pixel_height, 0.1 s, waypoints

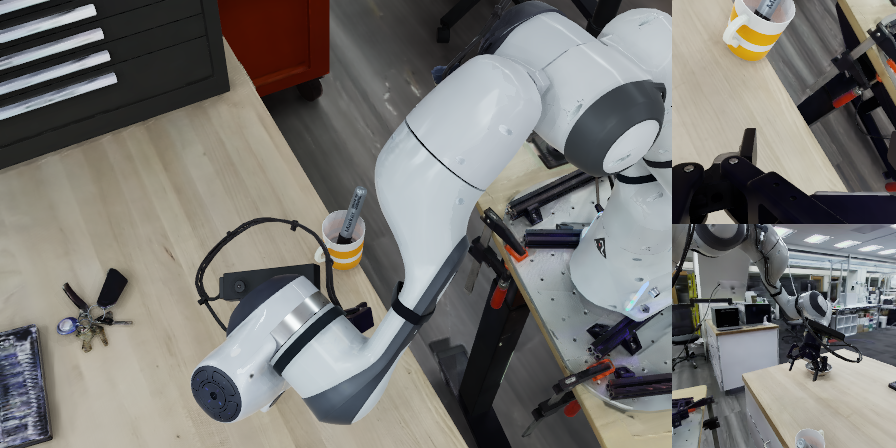R 2 1056 589, 38 64 67, 91 -40 -14, 88. Camera 1207, 0 82 58, 100 0 0

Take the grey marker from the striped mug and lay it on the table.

R345271178493517517500
